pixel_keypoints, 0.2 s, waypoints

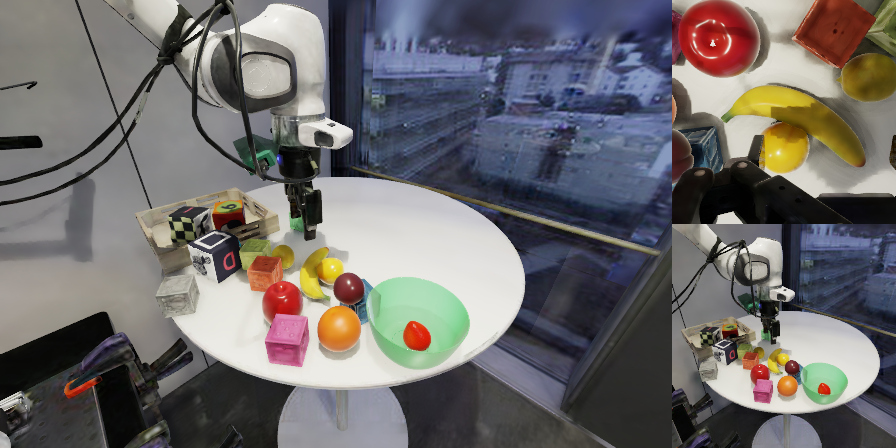R -67 9 549, -3 87 49, -40 -46 79, 88. Camera 399, -1 -88 -48

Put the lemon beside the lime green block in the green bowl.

R450419553463522544448486547
